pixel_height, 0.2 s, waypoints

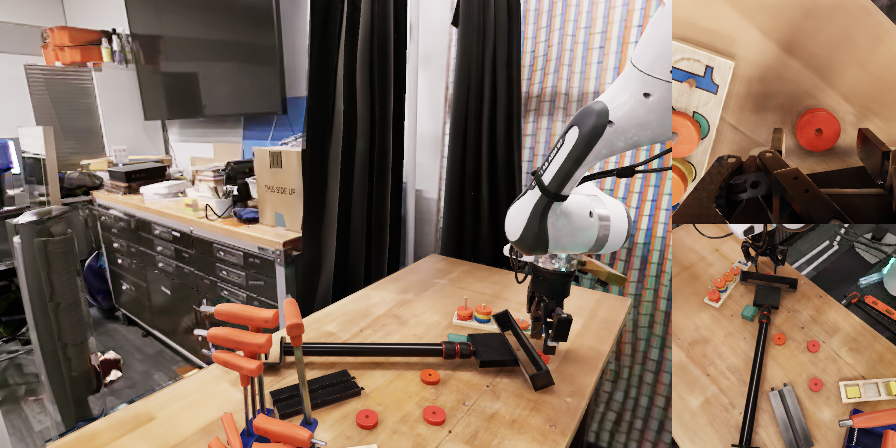R 406 438 709, 0 100 0, -6 0 -100, 52. Camera 475, -1 25 97, 100 2 0

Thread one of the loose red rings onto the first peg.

R542351020500501500499
